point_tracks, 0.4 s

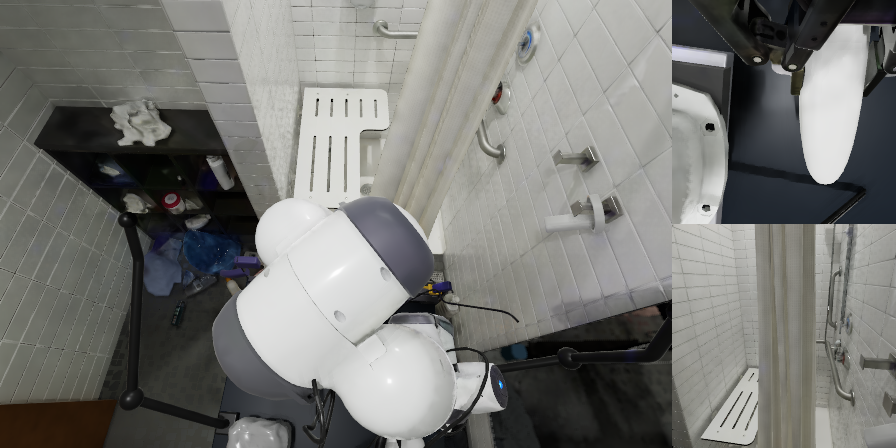R 88 421 800, -59 40 70, 5 89 -46, 42. Camera 1390, 0 -46 -89
0: (406.8, 390.2, 0.716)
1: (369.8, 377.9, 0.814)
2: (372.3, 405.9, 0.786)

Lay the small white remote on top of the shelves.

0: (420.9, 380.7, 0.696)
1: (383.8, 376.5, 0.789)
2: (386.2, 386.2, 0.782)
